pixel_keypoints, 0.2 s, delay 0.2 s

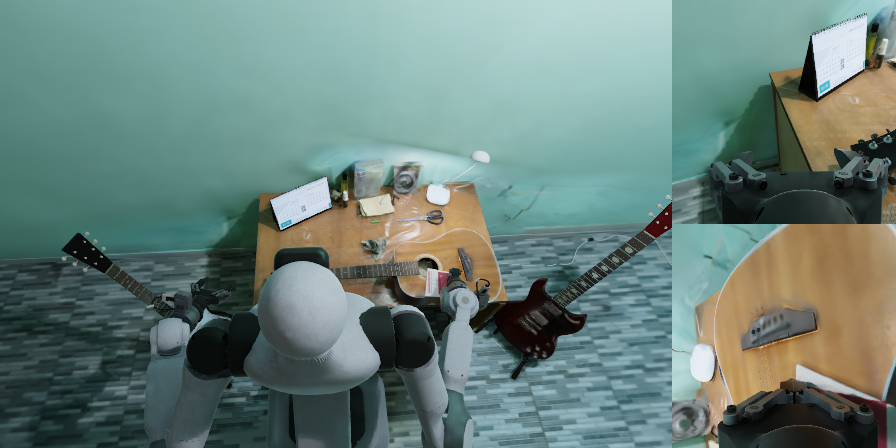R 431 177 1387, 19 -21 96, -8 97 22, 0. L -395 193 1259, 18 -37 91, 98 18 -12, 90. Camera 1383, -1 -51 -86

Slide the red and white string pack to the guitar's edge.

R617592494613571495612579495
